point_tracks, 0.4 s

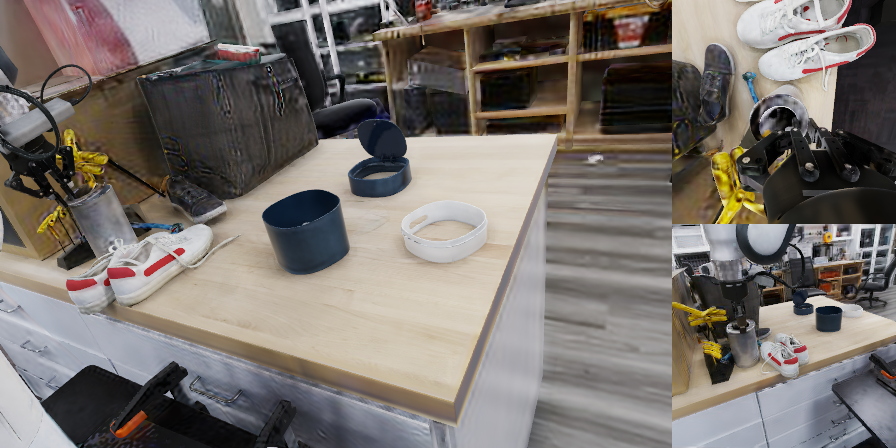R -533 -50 898, 30 76 58, -50 64 -58, 19. Camera 431, -21 -86 -47
0: (23.9, 146.7, 0.828)
1: (74.5, 192.7, 0.909)
2: (57.7, 204.8, 0.887)

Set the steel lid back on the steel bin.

0: (24.7, 146.8, 0.831)
1: (71.1, 195.5, 0.907)
2: (62.4, 201.7, 0.895)
